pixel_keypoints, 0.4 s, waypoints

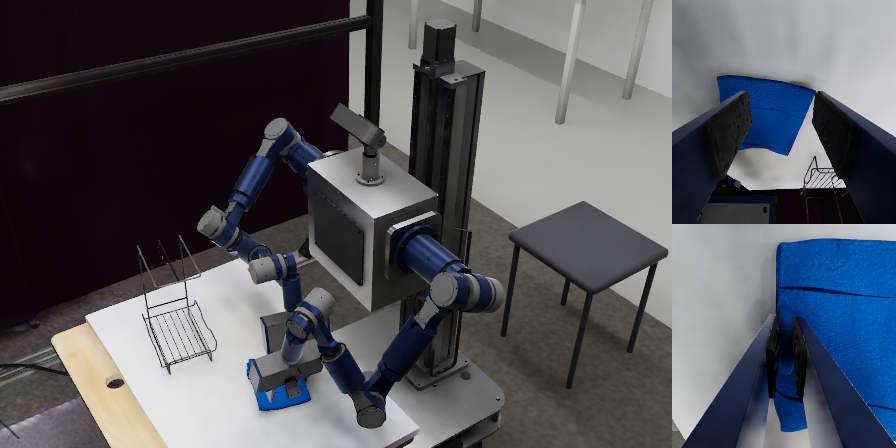R -85 362 1908, 6 90 42, -94 19 -27, 9. L -124 374 1785, -17 58 80, -89 25 -37, 46. Base. Head 0 48. Camera 1402, 0 -83 -56

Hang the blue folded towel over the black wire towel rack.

R474658502486717502478721504 L450713514432754514455740512 B500500500 E500499
